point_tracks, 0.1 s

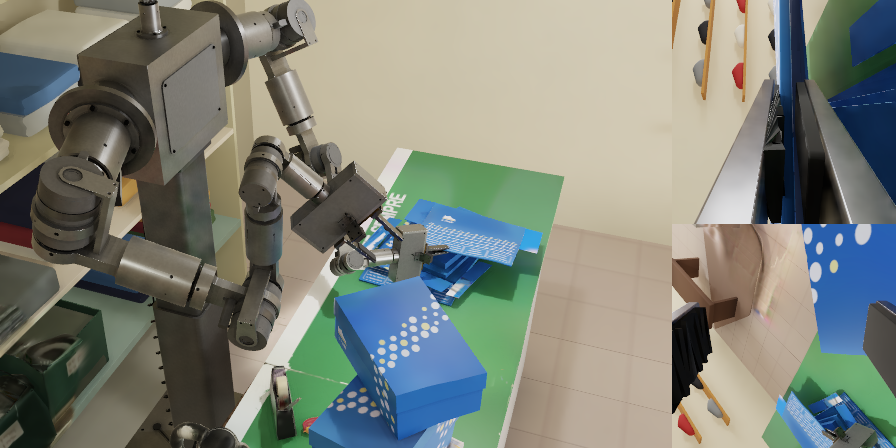R 90 40 1522, 69 56 46, -71 61 34, 60. L 317 74 2365, 90 -9 43, -11 91 41, 5. Camera 1518, 0 -83 -56
0: (339.6, 209.4, 1.467)
1: (399.1, 232.4, 1.508)
2: (368.0, 257.8, 1.536)
10: (408.8, 253.6, 2.313)
11: (443.1, 253.0, 2.370)
12: (444.5, 245.5, 2.360)

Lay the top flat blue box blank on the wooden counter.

10: (408.7, 253.5, 2.312)
11: (443.2, 252.3, 2.368)
12: (444.3, 246.2, 2.360)
